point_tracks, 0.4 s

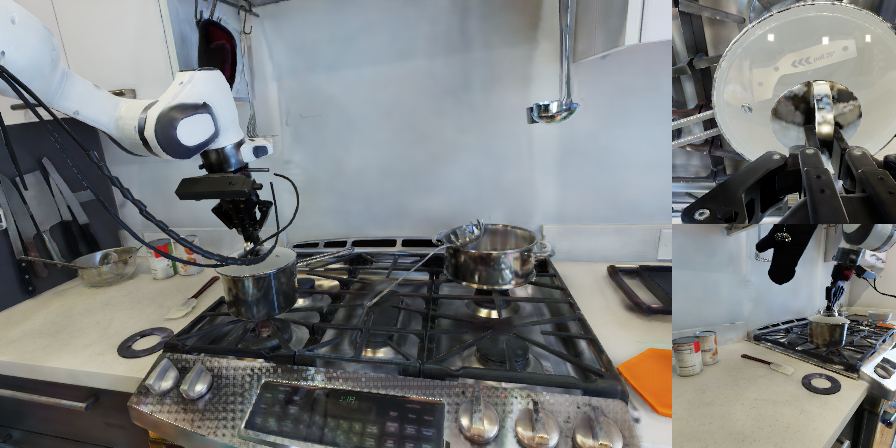R -178 31 843, 17 85 49, -95 1 30, 14. Camera 438, -10 -96 -26
0: (235.7, 188.1, 0.784)
1: (259.3, 238.7, 0.838)
2: (245.1, 238.7, 0.848)

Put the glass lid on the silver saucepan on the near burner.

0: (236.5, 190.2, 0.785)
1: (257.8, 240.6, 0.841)
2: (247.9, 240.6, 0.848)
